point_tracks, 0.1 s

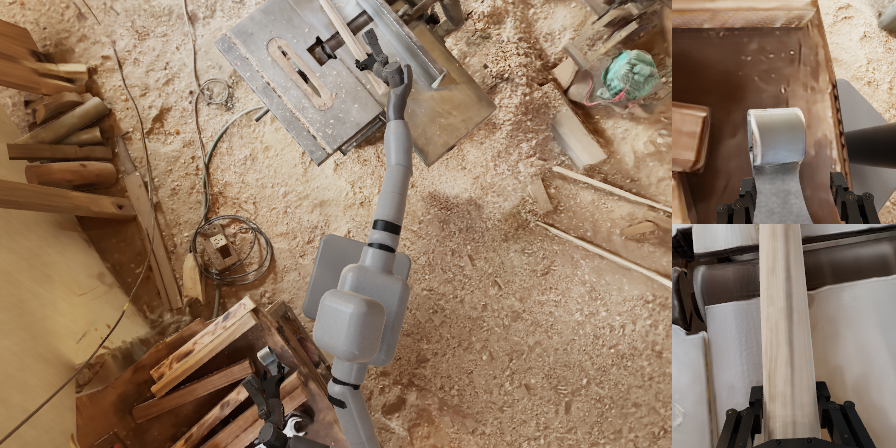R 104 -648 1541, -39 -55 74, 84 -54 4, 39. L -227 514 1391, -16 -50 85, 81 -56 -17, 58. Camera 1514, 0 -7 -100
0: (376.8, 66.4, 1.453)
1: (356.3, 62.7, 1.540)
2: (368.9, 54.8, 1.543)
10: (272.7, 398.8, 1.289)
11: (280.5, 363.7, 1.385)
12: (263.2, 374.5, 1.398)

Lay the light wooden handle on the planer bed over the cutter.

0: (375.7, 64.6, 1.449)
1: (359.3, 58.0, 1.536)
2: (363.5, 55.3, 1.537)
10: (272.7, 398.7, 1.289)
11: (280.6, 363.6, 1.385)
12: (263.3, 374.5, 1.398)
